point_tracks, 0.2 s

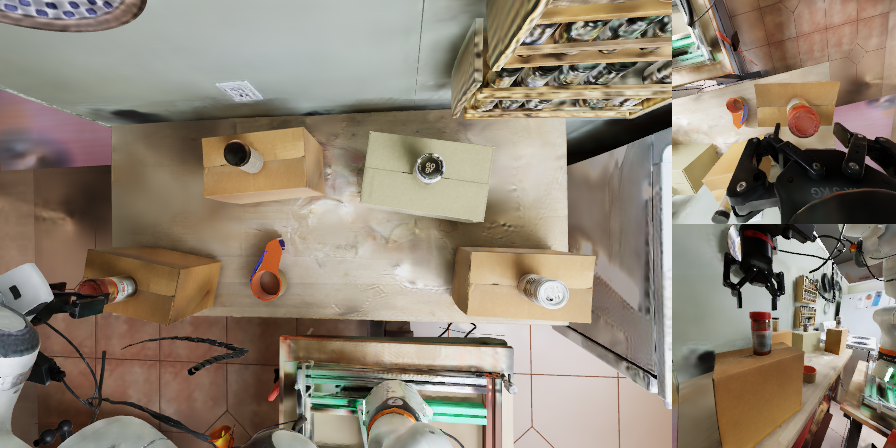R -481 132 799, 13 0 99, -97 -20 13, 88. Camera 1062, -14 -1 -99
0: (33.8, 304.2, 0.680)
1: (112.0, 298.4, 0.792)
2: (61.9, 286.3, 0.806)

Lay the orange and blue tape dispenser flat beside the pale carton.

0: (58.5, 303.6, 0.653)
1: (136.3, 298.9, 0.764)
2: (84.8, 285.4, 0.780)
